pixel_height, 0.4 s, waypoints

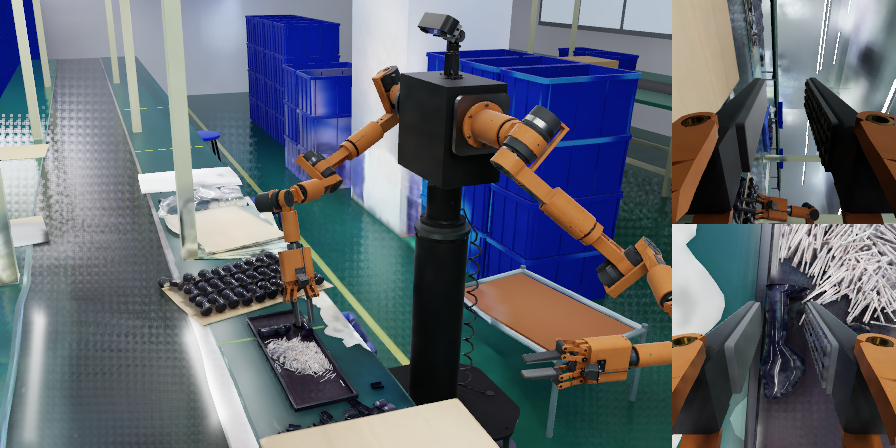R -85 868 1637, 14 94 -30, -90 0 -44, 29. L 366 694 1121, -99 0 -17, 0 -100 -1, 26. Camera 915, 0 34 94, 100 0 0

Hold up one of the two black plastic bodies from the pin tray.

R305325029499499500501 L531368218500500500502
